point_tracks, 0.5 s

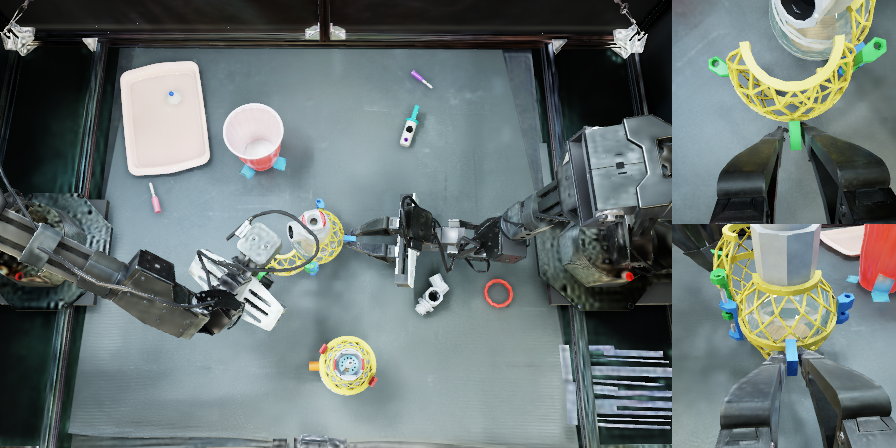R 27 27 914, -96 -2 26, 10 -96 27, 8. L -120 85 874, 29 -16 94, 81 56 -15, 7. Camera 934, 1 -27 -96
0: (423.6, 242.1, 0.882)
1: (351.4, 247.8, 0.910)
2: (352.9, 231.9, 0.918)
10: (226.4, 298.0, 0.761)
11: (268.5, 281.4, 0.872)
12: (255.2, 271.7, 0.876)

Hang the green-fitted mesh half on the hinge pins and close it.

0: (423.6, 242.2, 0.882)
1: (351.6, 245.7, 0.911)
2: (352.7, 234.2, 0.917)
10: (226.7, 298.4, 0.768)
11: (266.6, 281.3, 0.881)
12: (256.9, 274.2, 0.884)
